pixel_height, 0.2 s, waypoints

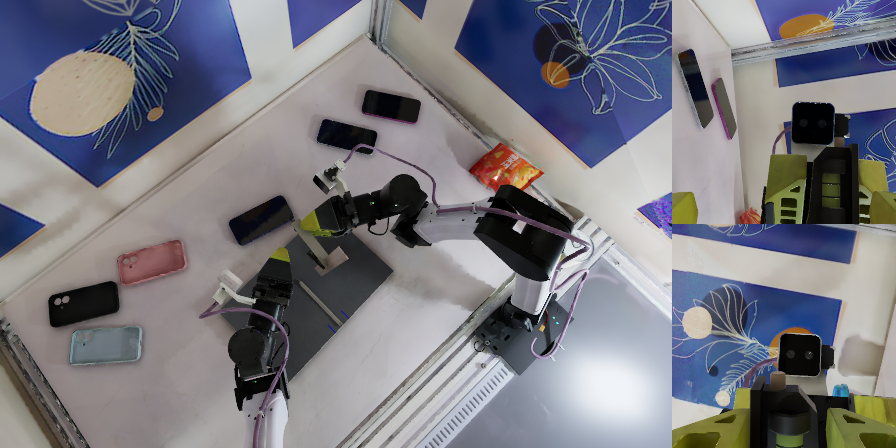R -57 777 234, -93 -14 -33, -18 98 10, 26. L -102 797 181, 20 2 98, 17 -98 -1, 66. Camera 999, 0 96 29, 100 0 0

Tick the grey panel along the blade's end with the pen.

R305227222500500500474 L291250225508507499501
